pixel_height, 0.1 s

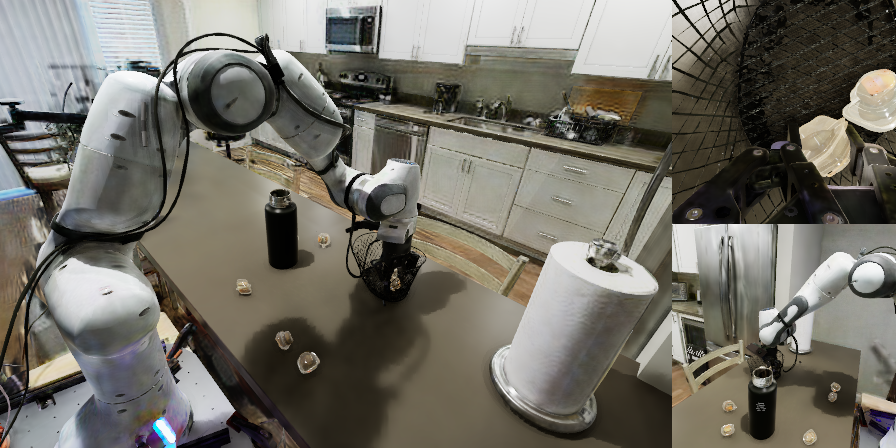R 178 577 702, 4 99 -10, 92 0 38, 36. Camera 594, 2 48 87, 100 -4 0

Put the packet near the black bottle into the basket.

R393285020500500500501
